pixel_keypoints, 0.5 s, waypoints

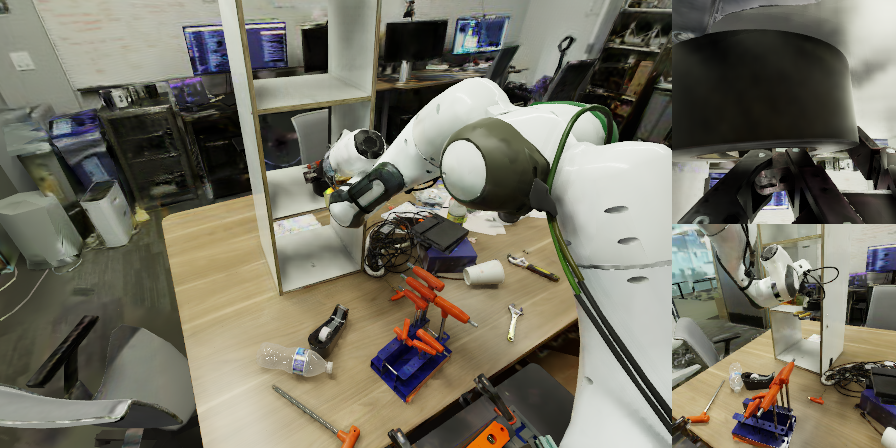R -58 -141 995, -37 9 92, -88 27 -38, 32. Camera 832, 0 -81 -59

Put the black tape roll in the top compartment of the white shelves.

R494419500484431494478434506
